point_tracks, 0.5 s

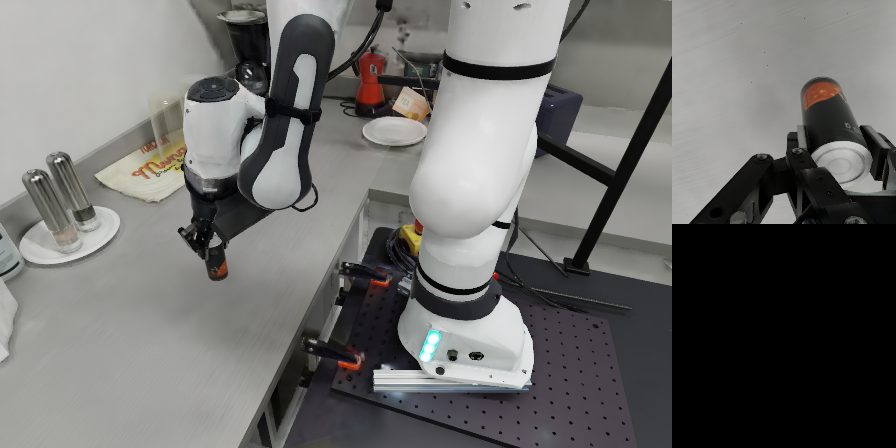R -237 47 794, -21 68 70, -63 45 -63, 41. Camera 682, 0 -79 -62
0: (213.7, 203.9, 0.710)
1: (226.1, 240.9, 0.813)
2: (200.3, 256.4, 0.774)

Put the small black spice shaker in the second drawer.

0: (224.6, 189.7, 0.694)
1: (229.1, 232.7, 0.787)
2: (220.3, 238.4, 0.774)
